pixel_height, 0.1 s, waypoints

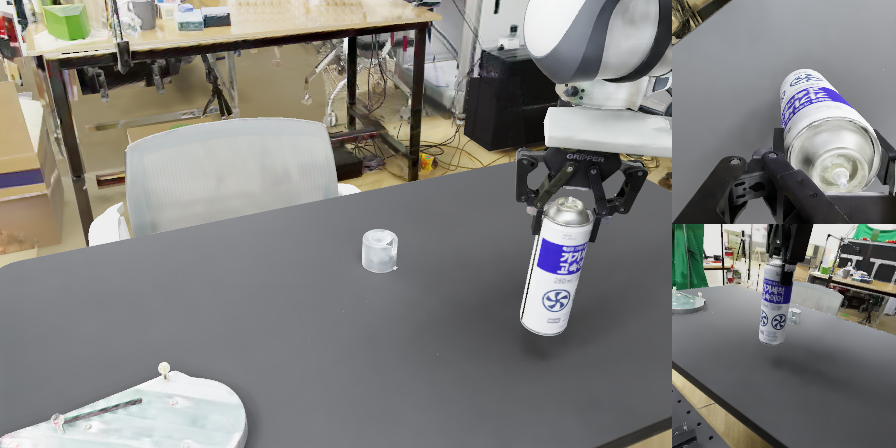R 276 394 628, -1 100 0, -98 -1 21, 61. Camera 605, 0 52 85, 100 0 0

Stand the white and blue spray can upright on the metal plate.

R552230222500499499459
